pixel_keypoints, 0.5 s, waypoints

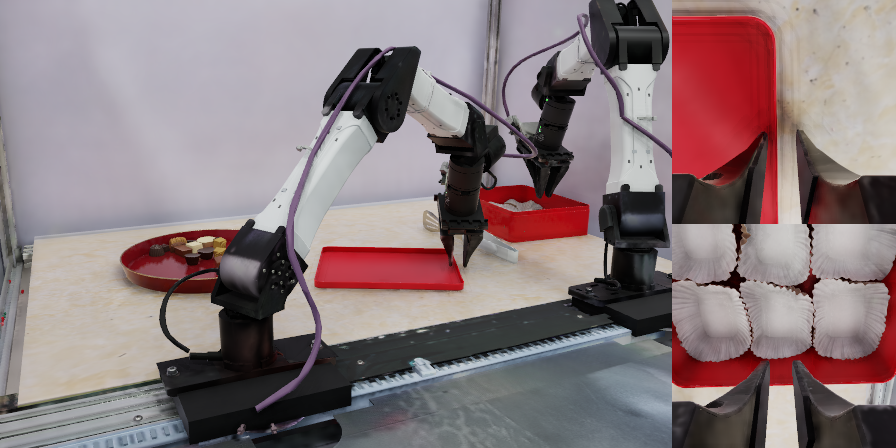R 443 -73 1328, -11 82 56, 95 -7 30, 17. L 221 61 1128, 2 77 64, 100 1 -5, 21. Camera 367, 0 -97 -26

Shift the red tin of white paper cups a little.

R722374499699449500711448499 L584411472595494474568496473
